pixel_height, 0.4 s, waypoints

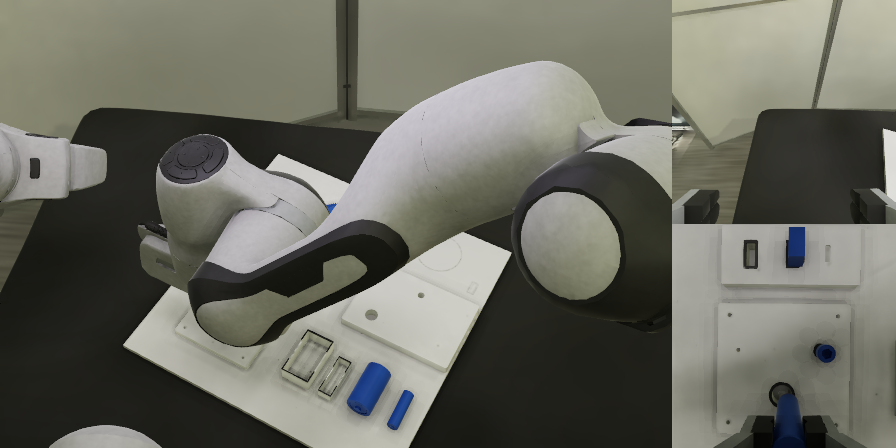R -142 890 553, -1 100 0, 88 1 -47, 16. L -359 746 678, 7 71 70, 100 0 -9, 75. Camera 955, 0 79 61, 100 0 0

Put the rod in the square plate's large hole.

R219309063500502499484 L037159209500500500503
